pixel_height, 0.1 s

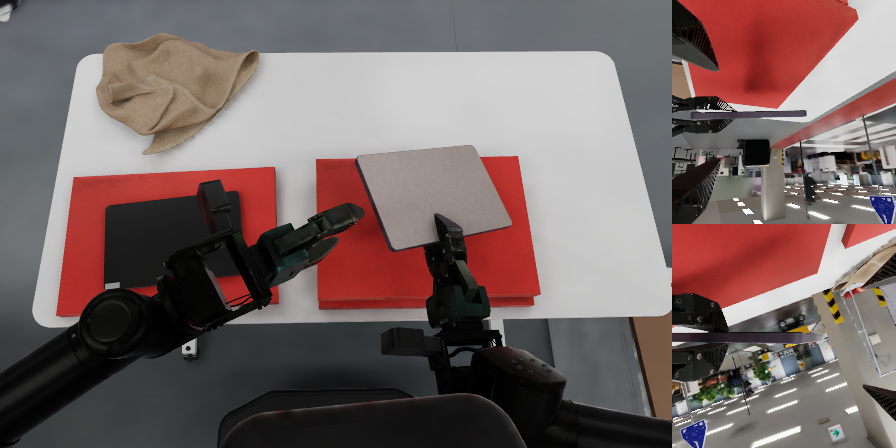R 176 713 251, -11 11 99, 35 -93 14, 10. L 48 664 229, 81 37 46, 35 -93 14, 95. Camera 884, 2 95 33, 100 -2 0

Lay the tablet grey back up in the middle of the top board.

R438222171500500500490 L367220216499501499460
